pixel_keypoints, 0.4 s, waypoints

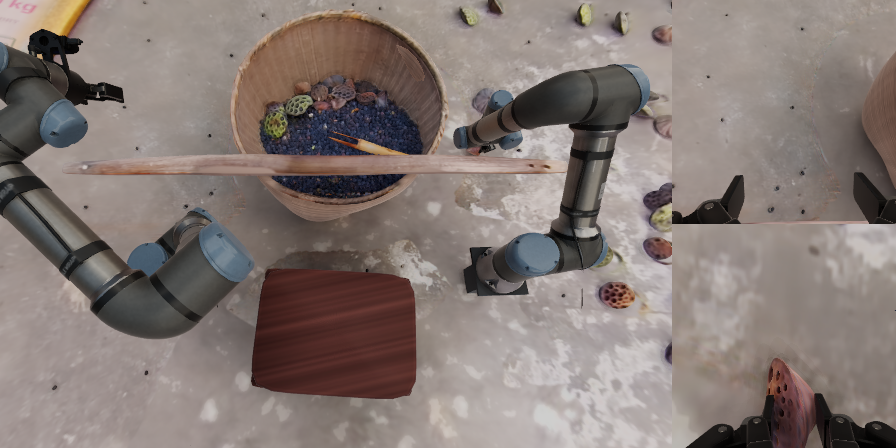R 610 -327 1476, 14 32 94, 35 87 -35, 36. L -576 -309 863, -1 -14 99, 100 -4 0, 88. Camera 1324, 0 -34 -94

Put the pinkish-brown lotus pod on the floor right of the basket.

R649363504636373508647400498
